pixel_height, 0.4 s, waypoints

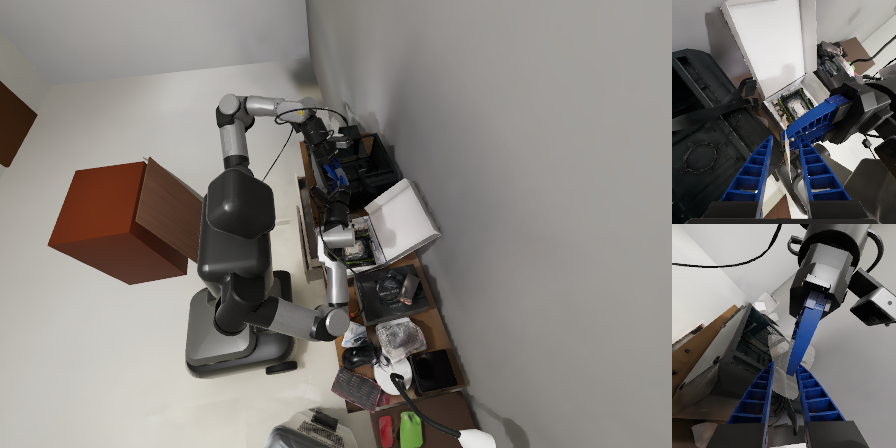R 13 842 701, 3 12 99, 58 -81 8, 30. L 9 831 715, 46 74 -49, -37 -34 -86, 34. Camera 1120, 0 86 51, 100 0 0

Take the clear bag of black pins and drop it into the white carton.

R339180278500500500470 L338176288500499501466
